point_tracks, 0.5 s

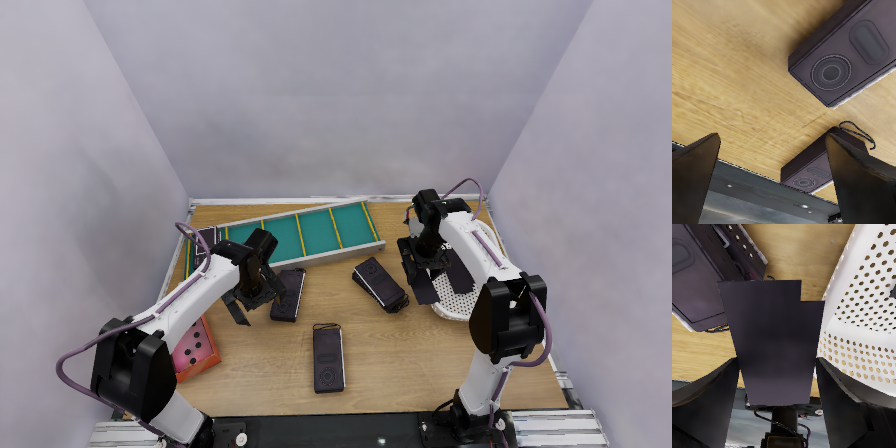R 229 142 845, -7 57 82, 98 -12 16, 62. L -192 222 809, -10 52 85, 78 -48 39, 86. Camera 887, -1 -62 -78
0: (434.8, 254.9, 0.747)
1: (406.1, 278.5, 0.839)
2: (434.3, 274.0, 0.852)
10: (256.9, 294.1, 0.707)
11: (279.7, 297.6, 0.829)
12: (244.0, 321.6, 0.788)

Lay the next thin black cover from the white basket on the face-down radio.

0: (377.3, 292.3, 0.684)
1: (358.2, 308.3, 0.786)
2: (385.2, 305.6, 0.790)
10: (256.9, 294.2, 0.707)
11: (279.8, 297.6, 0.830)
12: (244.0, 321.7, 0.789)
